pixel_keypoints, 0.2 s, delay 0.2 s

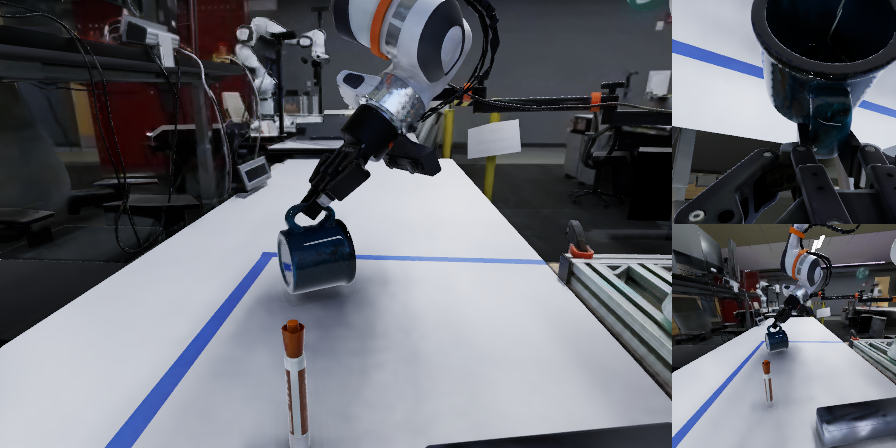R -38 -23 622, -62 78 -5, 37 23 -90, 25. Camera 293, -2 -96 -29

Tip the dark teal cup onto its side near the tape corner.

R532394509477483489481487526
